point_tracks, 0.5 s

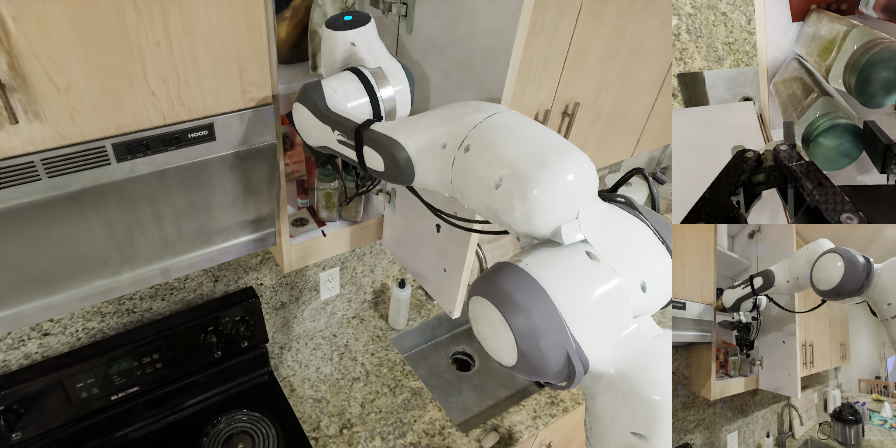R 36 -99 977, 7 57 82, -46 -71 53, 54. Camera 1276, 0 -79 -61
0: (351.3, 132.4, 0.879)
1: (362.7, 187.5, 0.958)
2: (345.0, 163.7, 0.997)

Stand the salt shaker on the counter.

0: (353.4, 126.8, 0.868)
1: (359.7, 176.5, 0.957)
2: (351.6, 165.6, 0.975)
